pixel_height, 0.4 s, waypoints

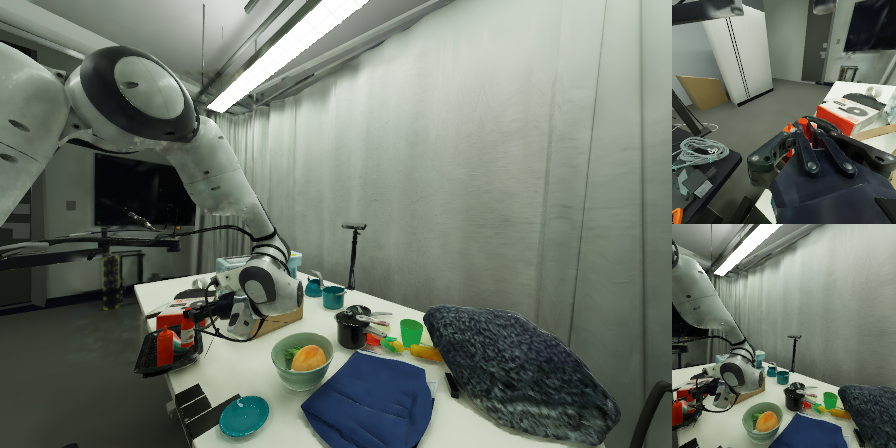R -418 297 599, -96 25 13, 15 5 99, 13. Camera 449, 0 4 100, 100 -3 0

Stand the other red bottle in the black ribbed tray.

R189316142502505500487
